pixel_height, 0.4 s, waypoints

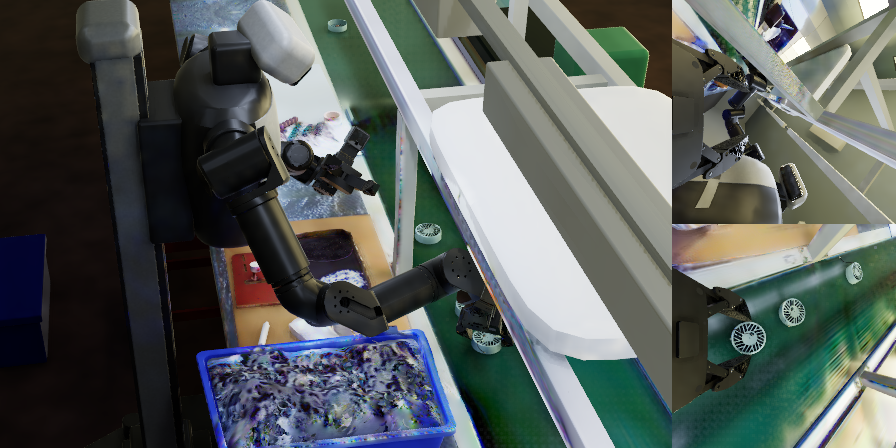R 324 1538 1838, 16 87 47, 94 1 -34, 65. L 48 1272 2086, 27 -53 -81, -83 -56 9, 80. Camera 1543, 0 56 83, 100 0 0

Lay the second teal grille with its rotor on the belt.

R486340005500500500515 L358174271500500500501
